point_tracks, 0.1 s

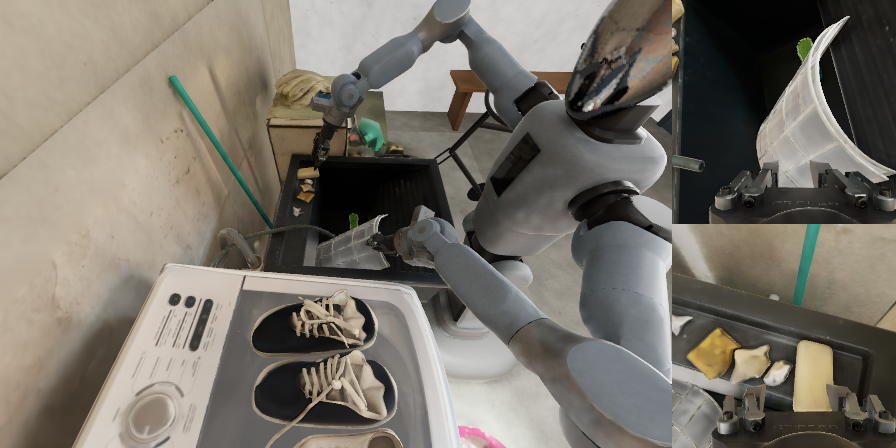R -86 -234 1048, -39 64 66, -24 -76 60, 58. L 110 70 865, -36 12 93, 85 46 27, 30. Camera 1015, 0 -62 -79
0: (325.3, 137.1, 0.969)
1: (315.8, 170.0, 1.025)
2: (312.0, 157.3, 1.071)
10: (391.0, 243.7, 0.754)
11: (376.8, 249.2, 0.872)
12: (364.0, 242.4, 0.858)

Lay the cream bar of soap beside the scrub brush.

0: (319.2, 136.7, 0.974)
1: (308.8, 168.8, 1.032)
2: (306.7, 155.8, 1.079)
10: (391.0, 243.7, 0.754)
11: (376.8, 249.2, 0.872)
12: (364.1, 242.5, 0.858)
